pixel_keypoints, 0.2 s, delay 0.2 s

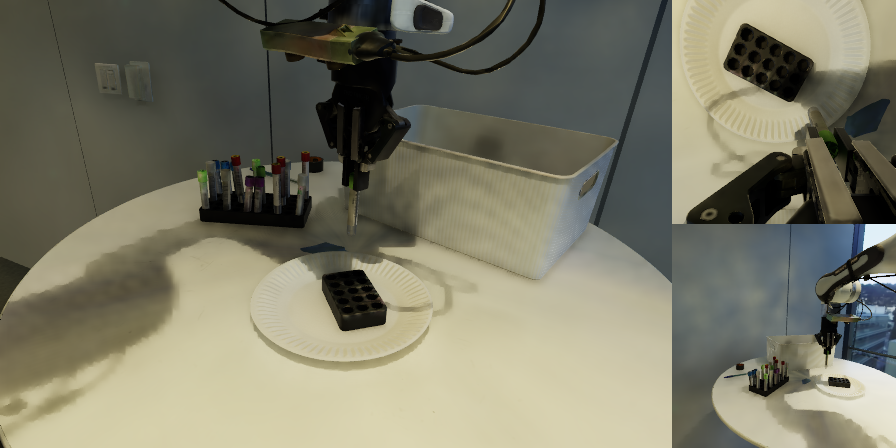R 24 -58 568, -6 90 42, -69 -34 64, 15. Camera 346, 3 -90 -44

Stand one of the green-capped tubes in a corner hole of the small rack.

R531314472532466484519460468
